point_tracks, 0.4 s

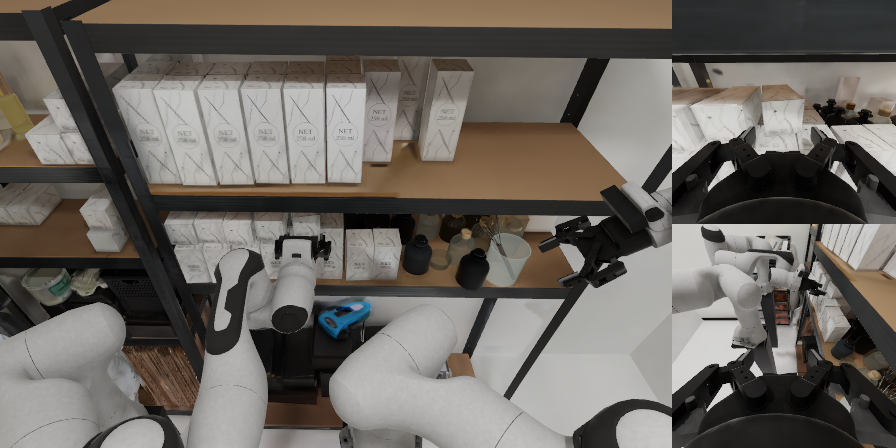R 424 79 740, -77 48 42, 1 -66 76, 85. L -85 35 1035, 2 -47 88, 100 2 -1, 85. Camera 869, 0 -75 -66
0: (618.7, 235.9, 0.690)
1: (564.4, 285.3, 0.701)
2: (541.4, 245.8, 0.780)
10: (300.4, 261.1, 0.929)
11: (324.1, 237.3, 1.034)
12: (286.0, 236.4, 1.035)

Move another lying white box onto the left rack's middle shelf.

10: (299.6, 260.2, 0.930)
11: (323.1, 236.6, 1.036)
12: (284.9, 236.0, 1.037)
